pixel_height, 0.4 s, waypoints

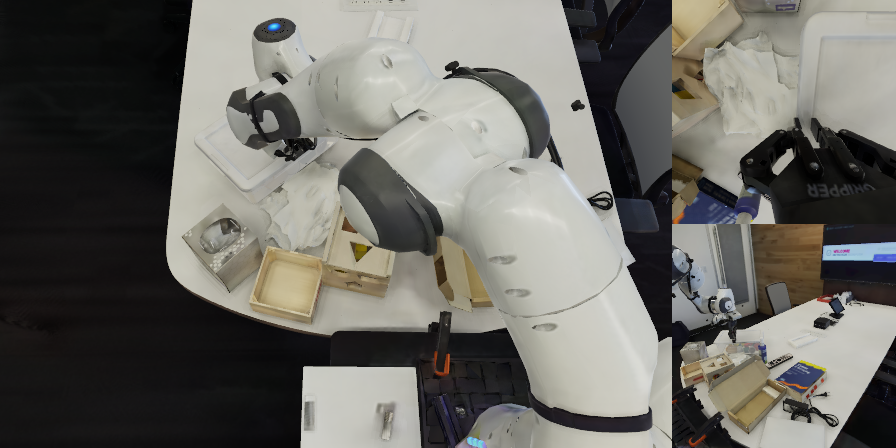R -90 882 623, 1 100 0, -69 0 72, 23. Camera 1008, 1 89 45, 100 -1 0

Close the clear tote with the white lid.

R291152126500500500515
